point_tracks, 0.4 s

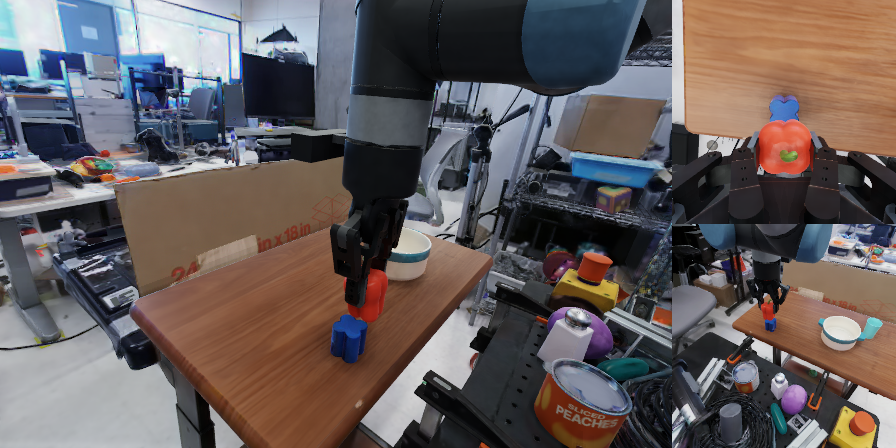R 34 64 369, -8 93 37, 53 -27 80, 39. Camera 300, 8 -93 -37
0: (379.9, 177.1, 0.324)
1: (353.4, 292.7, 0.345)
2: (377.6, 270.8, 0.393)

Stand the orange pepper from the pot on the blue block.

0: (366.7, 186.4, 0.334)
1: (350.7, 290.4, 0.370)
2: (359.1, 283.0, 0.387)
